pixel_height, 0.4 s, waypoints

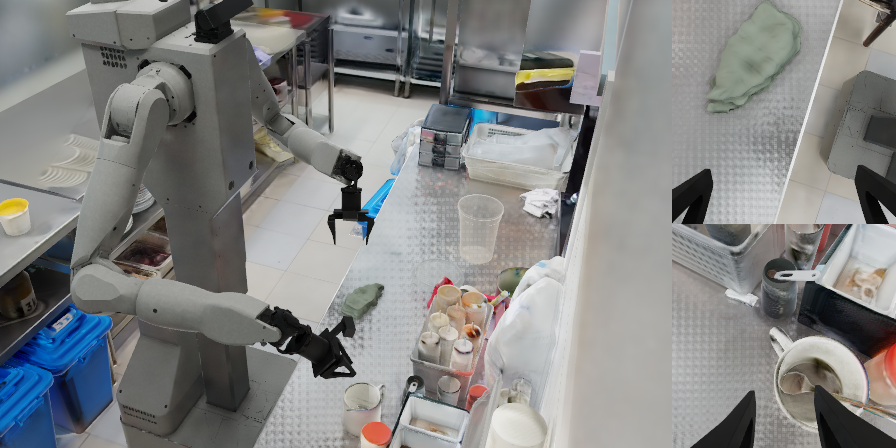R 30 1151 1097, 73 68 11, 17 -2 -99, 36. L 44 1164 1615, -1 91 -42, -100 1 4, 90. Camera 1302, 0 56 83, 100 0 0

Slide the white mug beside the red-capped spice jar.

R328363153505499489501 L351241138500500500501
